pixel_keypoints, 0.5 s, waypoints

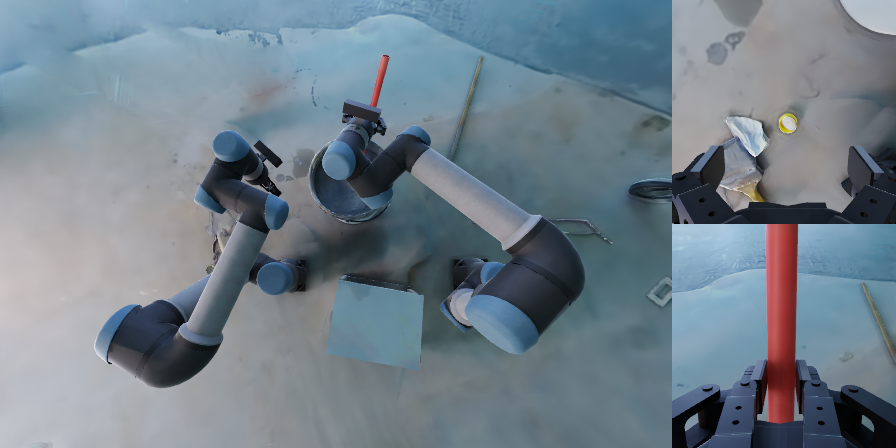R 104 -331 749, 35 -67 65, 93 35 -13, 20. L -237 -133 870, 5 18 98, 73 66 -16, 85. Camera 1118, -9 -14 -99

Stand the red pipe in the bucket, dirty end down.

R523366519531340515536343519
